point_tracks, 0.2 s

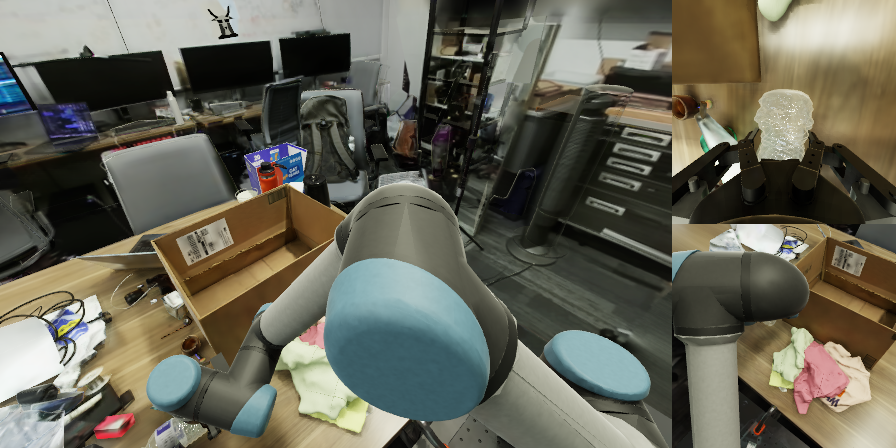R -290 427 681, -13 64 76, 63 64 -44, 57. Camera 765, -5 -81 -59
0: (197.2, 401.3, 0.590)
1: (201.5, 396.4, 0.698)
2: (216.6, 427.4, 0.664)

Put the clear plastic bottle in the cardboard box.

0: (193.7, 397.0, 0.579)
1: (202.2, 400.3, 0.678)
2: (209.5, 415.5, 0.661)
